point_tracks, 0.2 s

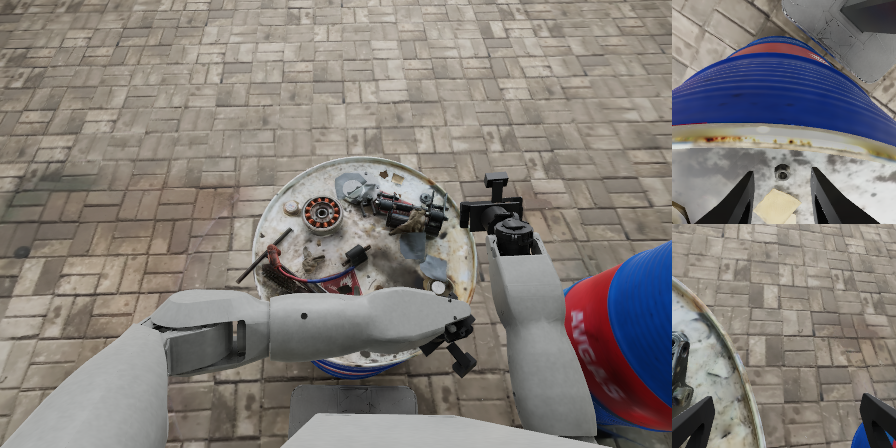R 371 -49 835, 13 -40 91, 98 -6 -17, 89. L 207 259 779, 1 45 90, -80 54 -26, 34. Base. Head 0 64. Camera 834, -1 -45 -89
0: (498.3, 223.3, 0.726)
1: (460.6, 205.9, 0.844)
2: (506.5, 202.8, 0.826)
10: (437.8, 325.5, 0.672)
11: (415.7, 341.5, 0.772)
12: (432.7, 327.1, 0.786)
base: (0.000, 0.000, 0.000)
head: (0.000, 1.109)

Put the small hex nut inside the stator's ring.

0: (498.3, 223.2, 0.726)
1: (460.6, 205.8, 0.844)
2: (506.5, 202.7, 0.826)
10: (437.3, 323.9, 0.676)
11: (415.8, 339.9, 0.776)
12: (432.5, 325.6, 0.790)
